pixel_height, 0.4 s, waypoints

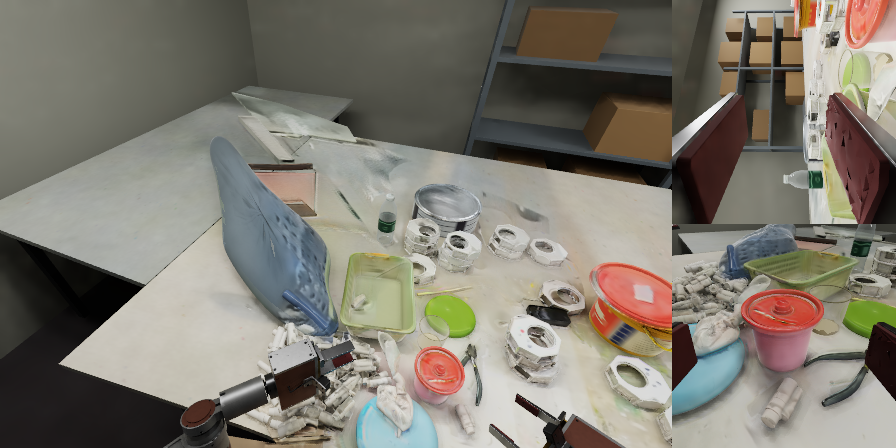R 345 681 256, -58 25 78, 80 -1 60, 84. L 28 637 362, 91 1 42, -1 100 -1, 36. Base. Camera 838, 1 62 78, 100 -1 0

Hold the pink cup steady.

R509419150499500500500 L347353201500500500498 B501500500
